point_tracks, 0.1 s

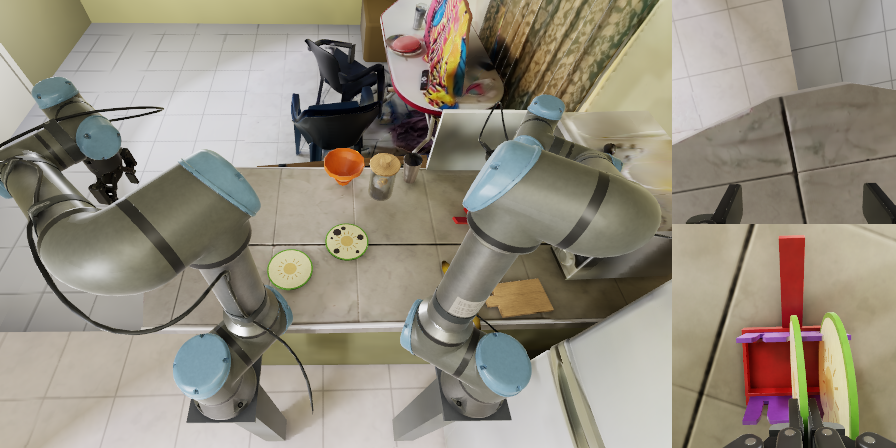R 500 -100 1119, -2 57 82, -36 -77 53, 6. L -549 -79 966, -1 57 82, 16 -81 56, 79. Camera 997, 1 -57 -82
0: (516.6, 163.6, 1.020)
1: (502.5, 194.4, 1.112)
2: (497.4, 188.3, 1.126)
10: (104.5, 161.7, 0.867)
11: (136.3, 179.9, 0.994)
12: (118.2, 208.8, 0.938)

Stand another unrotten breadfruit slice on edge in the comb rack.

0: (515.9, 164.8, 1.023)
1: (501.8, 195.3, 1.115)
2: (496.9, 189.5, 1.128)
10: (104.5, 161.7, 0.867)
11: (136.3, 179.9, 0.994)
12: (118.1, 208.8, 0.937)
